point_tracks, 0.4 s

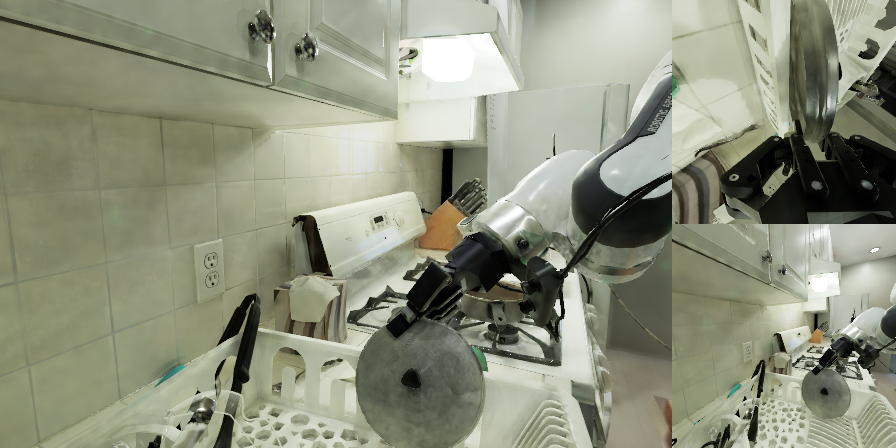R 84 139 500, -77 64 -9, -34 -51 -79, 22. Camera 369, 0 -99 -16
0: (467.3, 270.5, 0.511)
1: (403.1, 334.3, 0.517)
2: (396.6, 324.9, 0.483)

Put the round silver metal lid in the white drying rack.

0: (467.6, 272.3, 0.512)
1: (405.4, 338.5, 0.527)
2: (395.6, 324.1, 0.474)
